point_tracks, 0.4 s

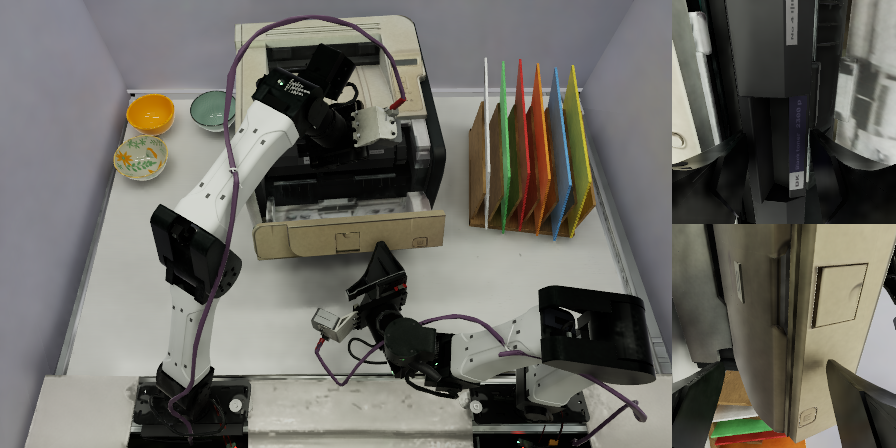R 73 68 880, -39 -76 52, -1 -56 -83, 82. L -4 -133 909, 40 15 90, 9 97 -21, 47. Camera 958, 0 -50 -87
0: (409.3, 321.0, 0.817)
1: (375.7, 276.2, 0.922)
2: (379.1, 247.4, 0.837)
10: (303.7, 129.4, 0.801)
11: (335.7, 168.4, 0.902)
12: (332.5, 133.5, 0.916)

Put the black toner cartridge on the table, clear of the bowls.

0: (414.0, 324.4, 0.833)
1: (384.1, 282.6, 0.944)
2: (382.7, 253.3, 0.863)
10: (313.8, 138.5, 0.785)
11: (342.5, 169.1, 0.891)
12: (340.2, 147.7, 0.899)
